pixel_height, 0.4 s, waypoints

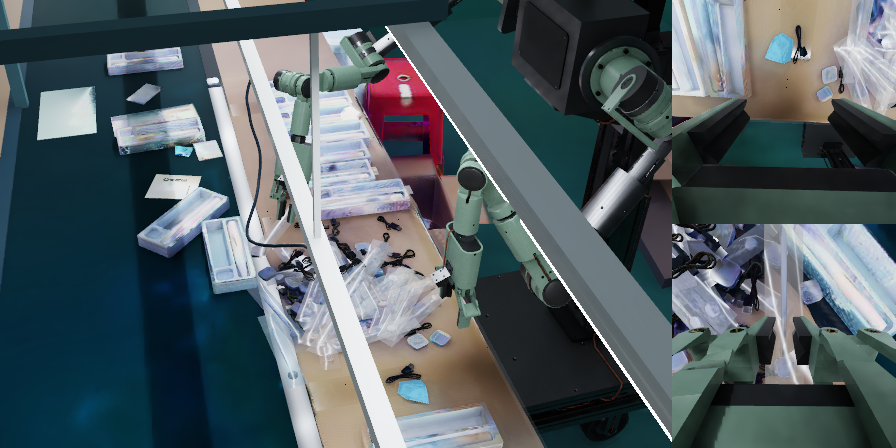R -128 1280 1720, -17 91 -37, -91 1 42, 18. L 238 1164 1239, -2 100 1, -28 -1 96, 75. Base. Head -15 54. Camera 1363, 0 61 80, 100 0 0

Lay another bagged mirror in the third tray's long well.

R305182094509535494482 L454312199500500500500 B500500500 E500499
